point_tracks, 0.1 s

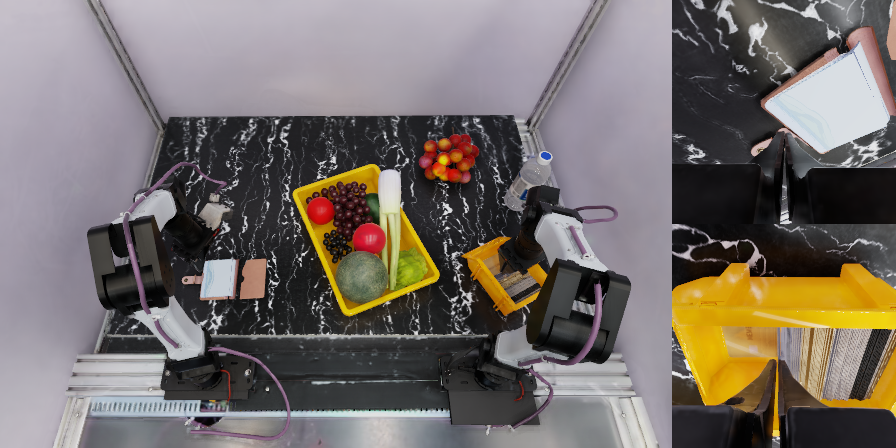R 407 106 977, 21 40 89, 47 76 -45, 1. L -336 101 1022, 20 49 85, 82 39 -41, 0. Camera 963, -1 -50 -86
0: (516.7, 251.5, 0.870)
1: (504.6, 265.2, 0.982)
2: (510.2, 272.3, 0.972)
10: (175.0, 242.9, 0.920)
11: (203.4, 266.4, 1.017)
12: (197.8, 263.0, 1.026)

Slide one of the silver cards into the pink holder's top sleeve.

0: (515.7, 250.9, 0.873)
1: (505.7, 264.2, 0.984)
2: (511.2, 271.0, 0.975)
